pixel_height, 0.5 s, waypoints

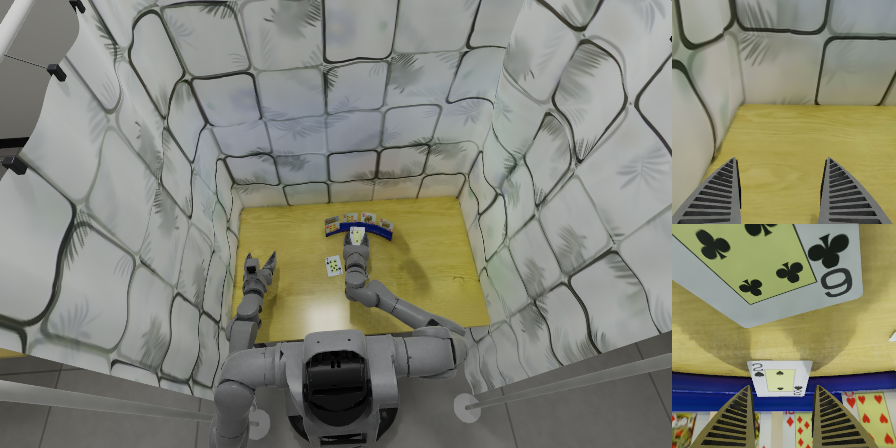R 51 1414 735, 5 51 86, -100 0 6, 65. L -325 1346 621, -6 50 86, 100 -1 7, 89. Camera 1447, -2 87 49, 100 3 0

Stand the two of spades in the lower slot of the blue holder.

R357236026479500501505 L262255101500500500501
